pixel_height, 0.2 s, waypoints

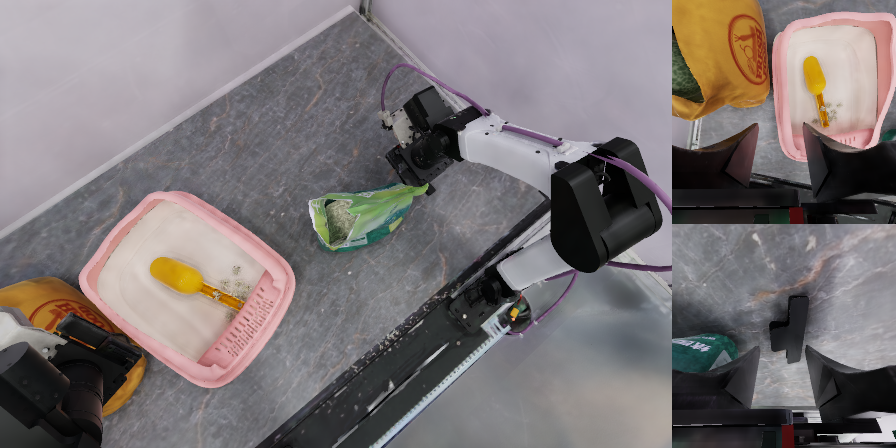R 182 769 321, -16 97 18, 78 1 62, 61. L -330 537 -40, -53 73 43, 62 0 78, 55. Camera 801, 0 96 27, 100 0 0

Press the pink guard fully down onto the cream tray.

R427163114504500501501 L102355264500500500501
